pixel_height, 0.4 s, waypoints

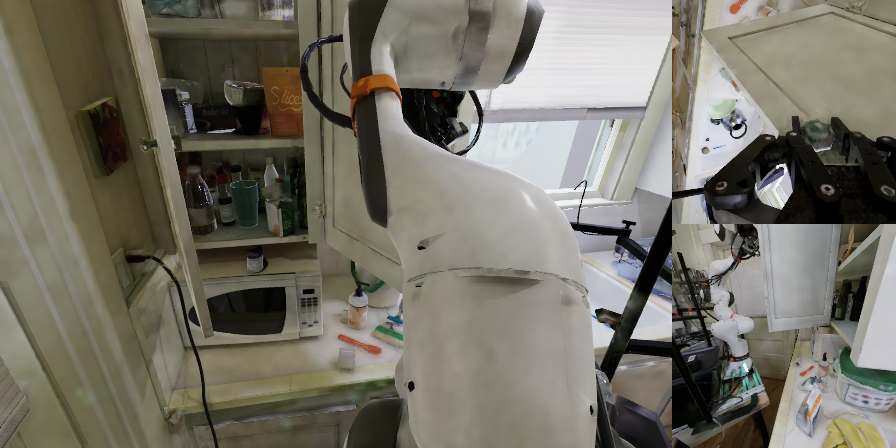R 169 110 619, 8 75 66, -47 -55 69, 36. Camera 824, 0 41 91, 100 0 0

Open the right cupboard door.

R389143717498518509464
